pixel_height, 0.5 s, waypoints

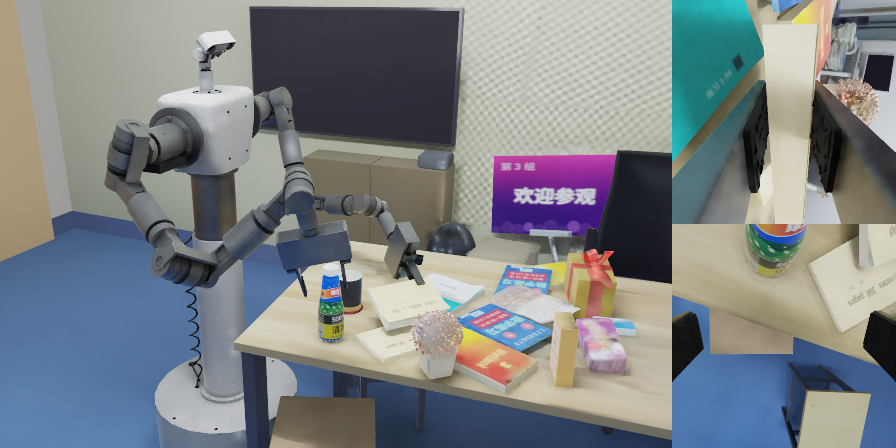R -27 672 1392, 18 95 27, 98 -19 1, 94. L 239 784 1643, 31 45 -84, 18 -90 -41, 18. Camera 877, 0 34 94, 100 0 0

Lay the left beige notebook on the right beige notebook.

R325287205500500500499 L412301085499502503482
